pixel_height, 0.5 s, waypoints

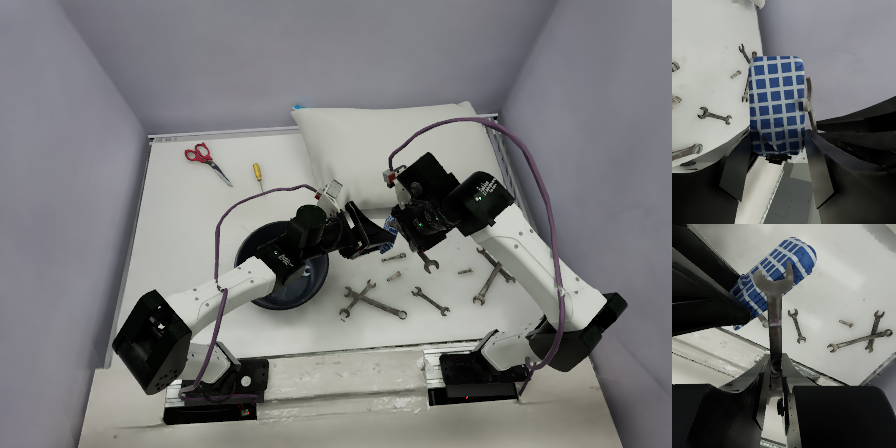R 157 708 333, -21 93 31, 83 1 55, 12. L 93 743 359, 86 27 44, 33 -94 -6, 53. Camera 969, -1 88 47, 100 1 0

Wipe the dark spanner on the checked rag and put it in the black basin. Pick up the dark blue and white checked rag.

R415244261499500499488 L387244242503506497459
